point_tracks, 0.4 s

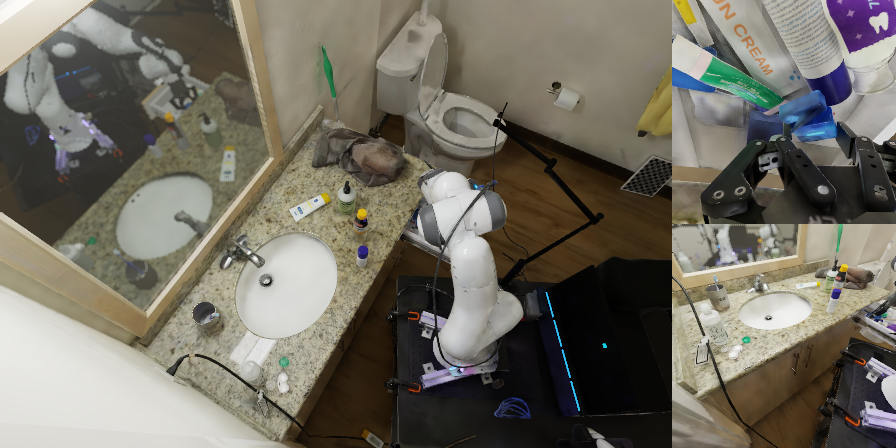R 343 -9 1760, -38 34 86, -30 84 -46, 51. Camera 1484, -1 -46 -89
0: (436.9, 211.3, 1.657)
1: (421.6, 214.6, 1.776)
2: (417.9, 229.2, 1.744)

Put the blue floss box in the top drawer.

0: (437.6, 212.2, 1.664)
1: (421.8, 218.2, 1.777)
2: (419.9, 225.9, 1.761)
